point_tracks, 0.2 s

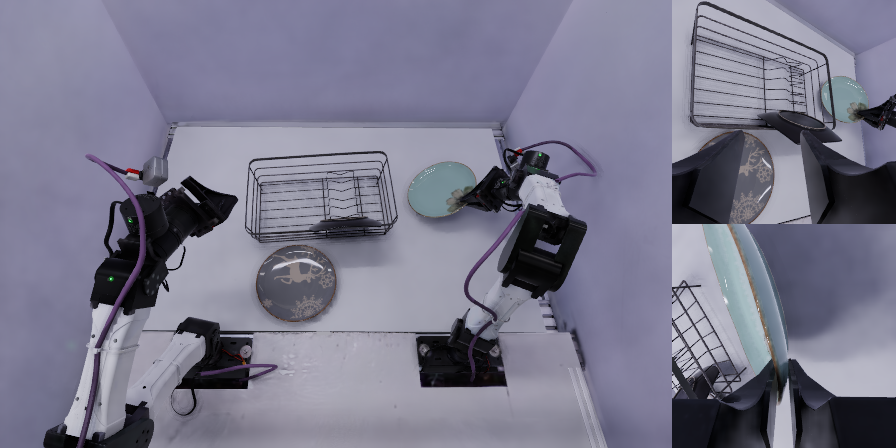R 364 -69 1027, -34 -8 94, 71 63 31, 7. L -231 -43 752, 28 -62 73, 77 -32 -56, 45. Camera 962, 0 -49 -87
0: (500.1, 200.1, 0.914)
1: (464.5, 196.0, 1.023)
2: (470.3, 202.2, 1.031)
10: (188.5, 241.3, 0.664)
11: (232.0, 196.8, 0.734)
12: (212.9, 208.1, 0.771)

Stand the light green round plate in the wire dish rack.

0: (500.8, 184.1, 0.867)
1: (470.2, 181.2, 0.982)
2: (476.3, 184.4, 0.986)
10: (188.4, 241.3, 0.664)
11: (231.8, 197.0, 0.734)
12: (213.0, 208.1, 0.770)
